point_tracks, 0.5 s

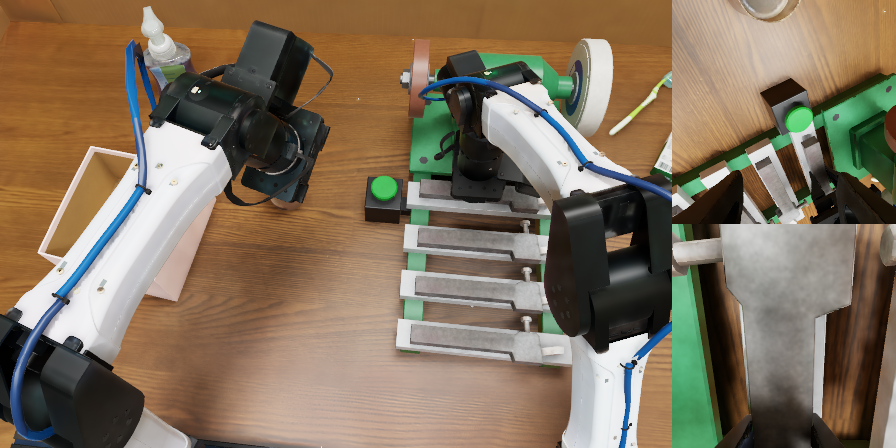R 206 -50 866, 14 37 92, -11 93 -36, 24. L -36 -74 719, 28 7 96, 34 -94 -3, 43. Camera 846, -6 -42 -91
0: (480.6, 151.9, 0.756)
1: (473.8, 177.4, 0.874)
2: (473.0, 204.2, 0.858)
10: (269.5, 145.2, 0.604)
11: (316.0, 140.6, 0.718)
12: (298.6, 188.4, 0.720)

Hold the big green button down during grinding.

0: (481.2, 151.8, 0.753)
1: (474.8, 184.7, 0.866)
2: (474.5, 196.8, 0.859)
10: (269.6, 145.3, 0.604)
11: (316.1, 140.6, 0.718)
12: (298.6, 188.5, 0.720)
